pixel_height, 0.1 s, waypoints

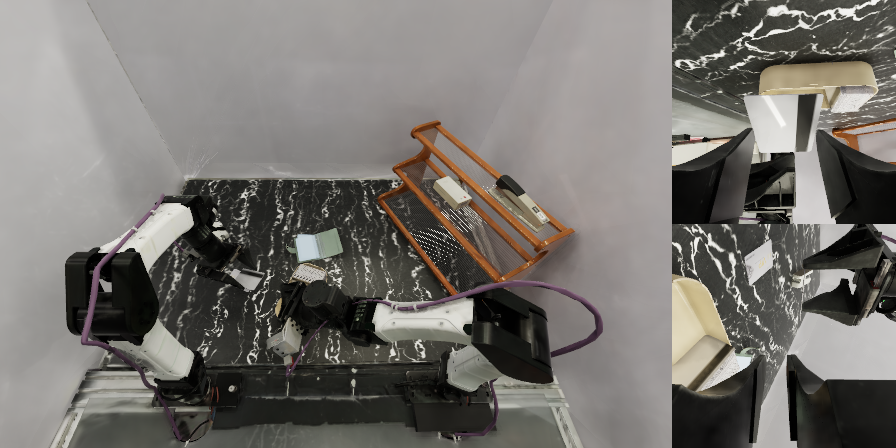R -121 660 301, -83 46 32, -43 -89 18, 19. L -238 682 355, 34 93 -14, 40 -1 92, 53. Camera 812, 1 79 62, 100 -1 0

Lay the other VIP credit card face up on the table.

R274285166502500503501 L243274129497497494495
